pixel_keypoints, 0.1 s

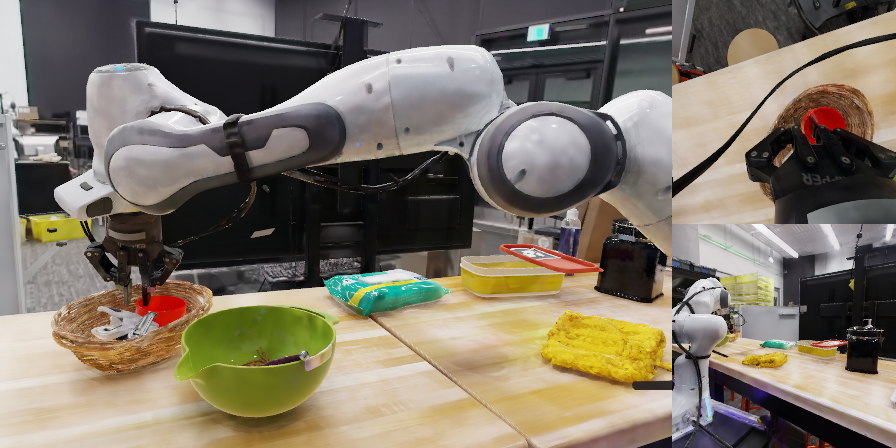R -310 112 692, -17 87 47, 98 10 16, 23. Camera 318, 3 -98 -17

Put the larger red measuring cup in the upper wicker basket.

R300508501286604500318608501
